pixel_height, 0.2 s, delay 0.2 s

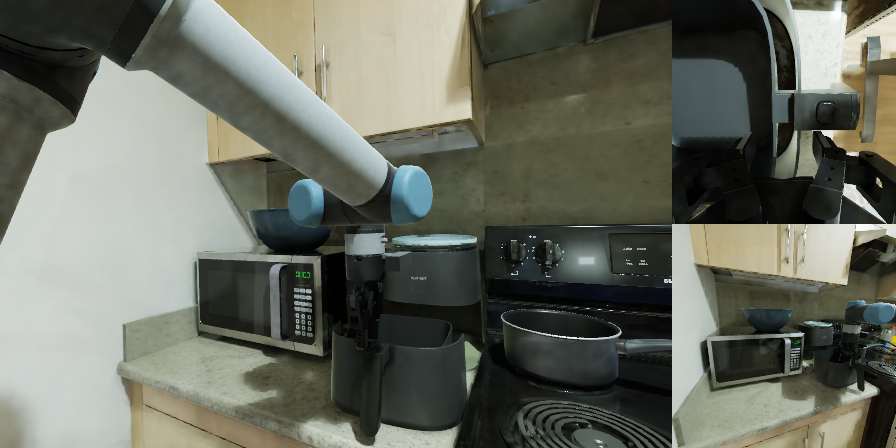R 54 213 613, 0 100 0, -44 0 -90, 52. Camera 308, 0 0 100, 100 3 0

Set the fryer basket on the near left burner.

R368350068500500500496
